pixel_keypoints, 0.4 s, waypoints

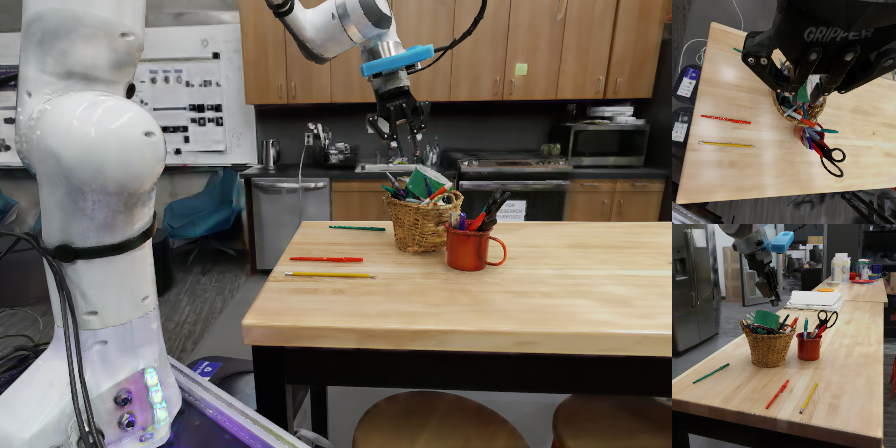R 150 -152 867, 26 96 -4, 96 -26 -3, 30. Camera 306, -2 -96 -26

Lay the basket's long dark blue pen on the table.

R574321503574409507601398497
